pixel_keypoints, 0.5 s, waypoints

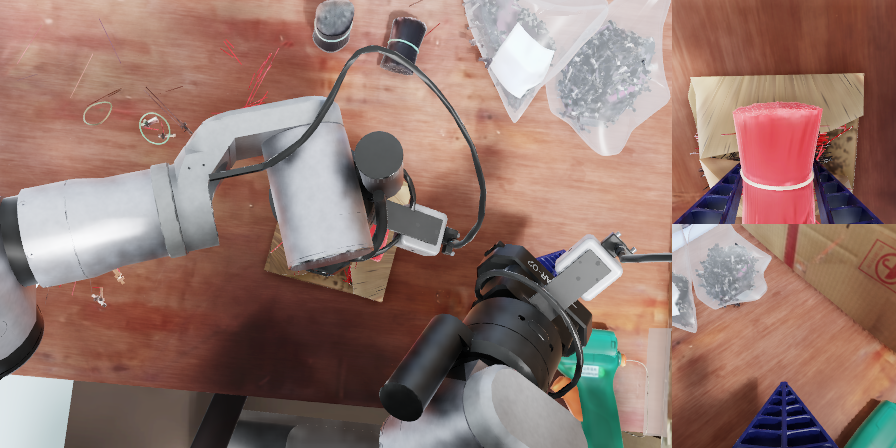R 235 34 784, 52 -48 71, 71 70 -5, 0. L 7 2 841, 13 14 98, -27 96 -10, 53. Camera 867, 3 -10 -99

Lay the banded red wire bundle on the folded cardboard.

R685646500703518501744579499 L492476499495566497519439501
